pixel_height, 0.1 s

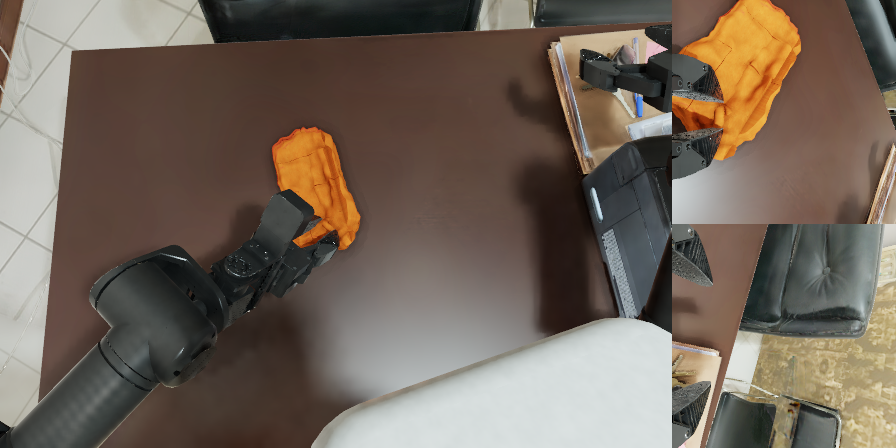R 374 647 465, -25 58 77, 94 -4 33, 92. L -18 824 250, 47 70 55, 76 0 -65, 25. Camera 852, 0 95 30, 100 0 0

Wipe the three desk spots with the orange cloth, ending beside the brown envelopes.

L348239028499504500475
